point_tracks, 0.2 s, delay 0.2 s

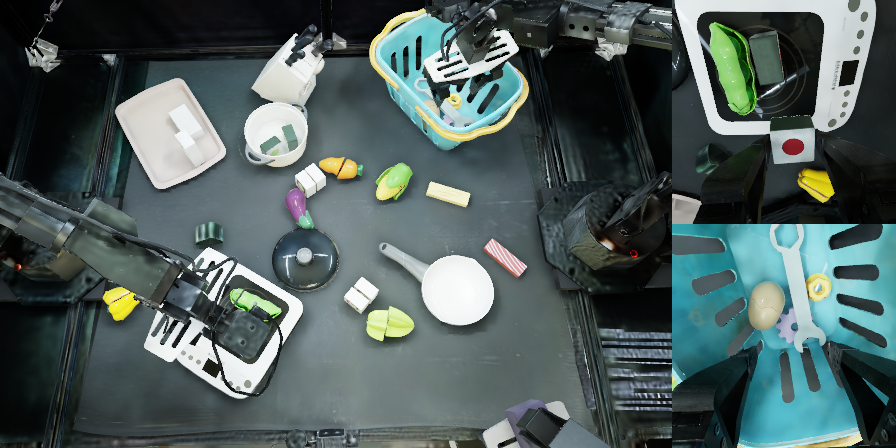R 212 -228 840, -3 26 97, 93 -35 12, 60. L -199 133 715, -1 35 93, -46 83 -32, 36. Camera 806, -1 -36 -93
0: (476.6, 54.9, 0.725)
1: (434.8, 103.1, 0.835)
2: (475.4, 88.5, 0.845)
10: (181.2, 294.8, 0.603)
11: (194.1, 328.6, 0.706)
12: (214.4, 295.6, 0.724)

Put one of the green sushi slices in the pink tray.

0: (476.6, 54.8, 0.725)
1: (434.7, 102.9, 0.835)
2: (475.3, 88.4, 0.845)
10: (146.4, 214.8, 0.601)
11: (174.6, 251.5, 0.709)
12: (179.1, 239.2, 0.716)
